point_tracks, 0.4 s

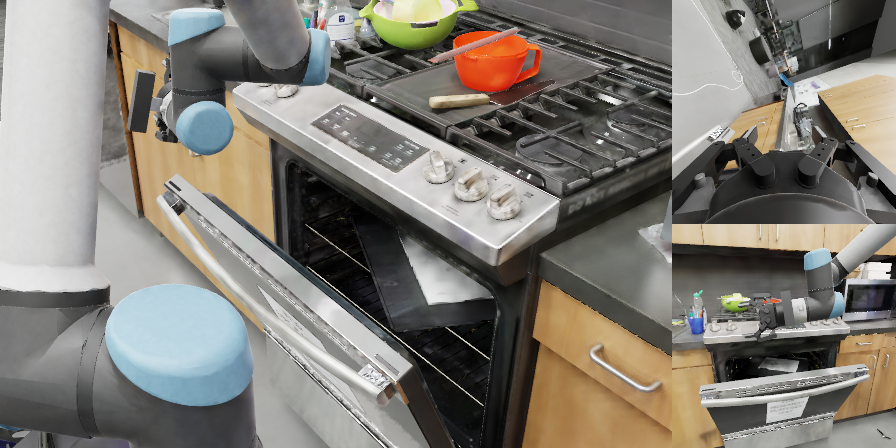R -292 -227 1312, -39 -34 85, 22 -94 -27, 85. Camera 649, 0 -85 -52
0: (180.1, 104.9, 1.209)
1: (159.5, 120.4, 1.326)
2: (169.7, 59.7, 1.298)

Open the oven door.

0: (171.3, 163.1, 1.246)
1: (165.3, 189.5, 1.367)
2: (191.1, 136.3, 1.364)
